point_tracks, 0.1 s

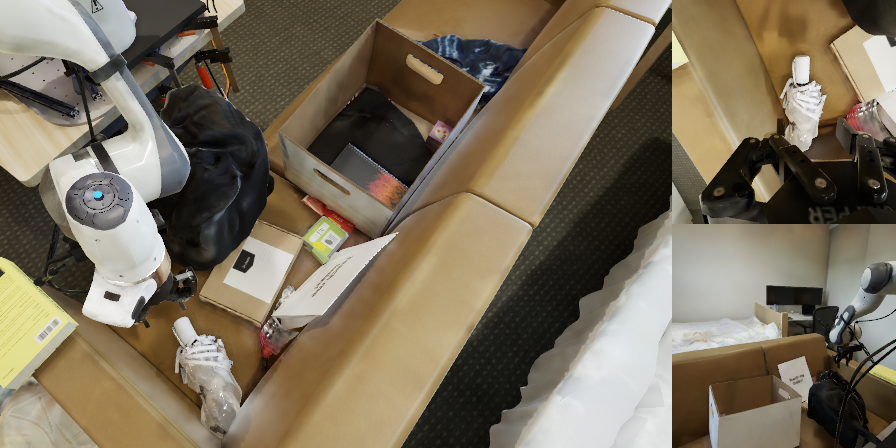R -305 158 763, -12 54 83, 84 -39 38, 60. Camera 1029, 0 -45 -89
0: (147.4, 284.1, 0.663)
1: (141.3, 323.6, 0.748)
2: (185.7, 302.5, 0.778)

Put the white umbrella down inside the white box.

0: (157.7, 301.6, 0.691)
1: (152.7, 336.3, 0.779)
2: (195.8, 316.1, 0.806)
